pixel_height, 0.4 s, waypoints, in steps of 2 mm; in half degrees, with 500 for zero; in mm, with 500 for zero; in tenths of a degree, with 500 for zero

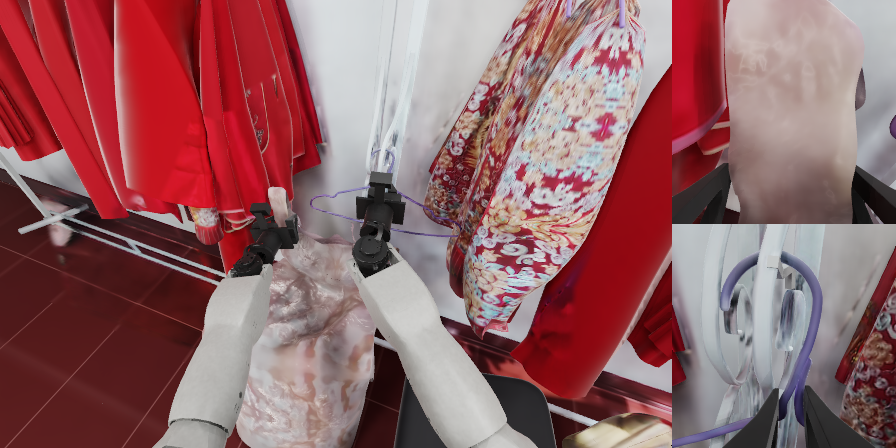R 121 469 601, 23 -11 97, 97 -6 -23, 15. L -132 637 651, 23 13 96, 95 -26 -19, 67. Base. Camera 1476, 1 71 71, 100 -2 0

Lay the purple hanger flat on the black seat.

R387180510477505513485 L287219425502514506520 B500500500
